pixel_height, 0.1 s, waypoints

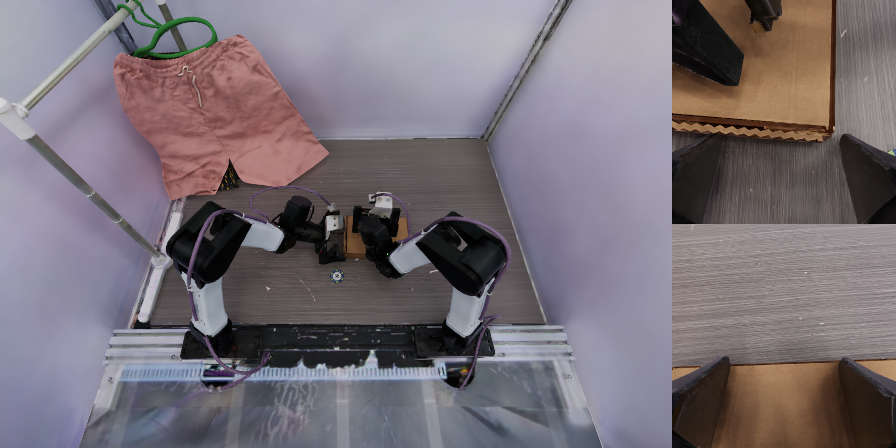R 110 806 486, 8 30 95, 100 0 -8, 78. L 9 829 400, 91 42 4, 4 -1 -100, 89. Camera 855, -1 87 49, 100 1 0

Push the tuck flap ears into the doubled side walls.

R374219037494497495501 L344245031499502499499
